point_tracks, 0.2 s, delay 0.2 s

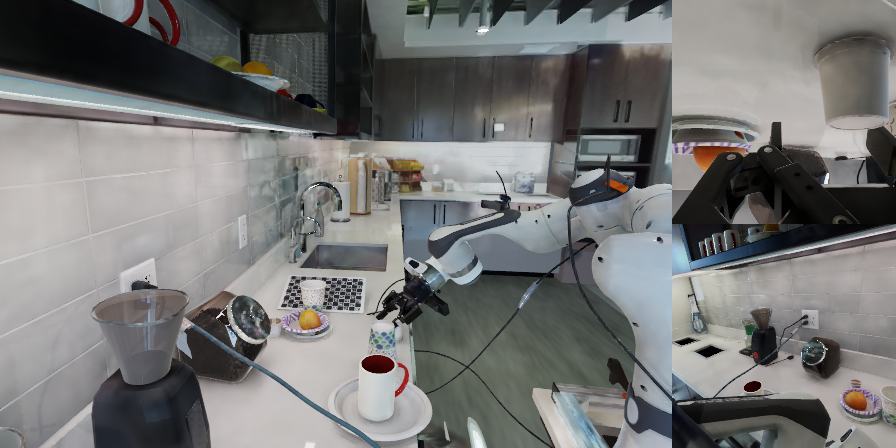R 145 293 1187, -73 66 -18, 40 20 -90, 65. Camera 575, 0 -98 -20
0: (413.0, 294.9, 1.209)
1: (377.8, 317.1, 1.225)
2: (392.3, 329.0, 1.149)

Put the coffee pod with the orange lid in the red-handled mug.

0: (405.2, 285.4, 1.172)
1: (386.6, 318.2, 1.220)
2: (401.3, 329.9, 1.144)
